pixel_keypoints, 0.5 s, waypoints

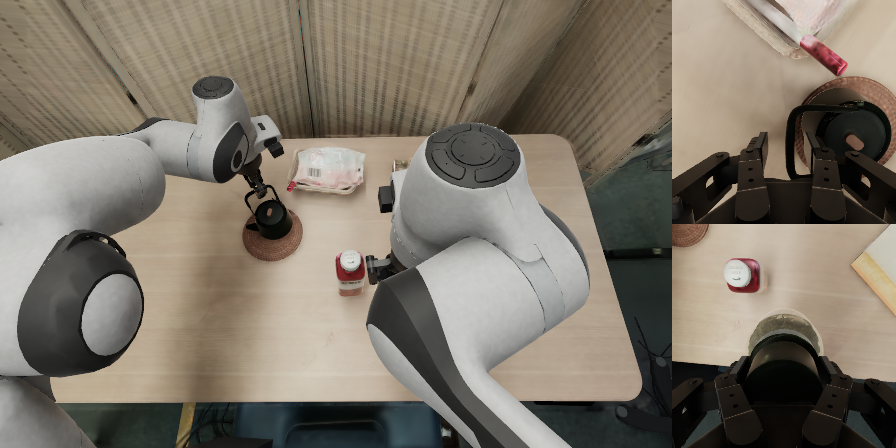R 110 84 585, 2 42 91, 99 -10 2, 61. L -196 -92 939, 3 43 90, 52 76 -38, 34. Camera 901, -3 -42 -91

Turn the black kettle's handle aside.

R585540500559584500584579499 L408404498424457499415434499
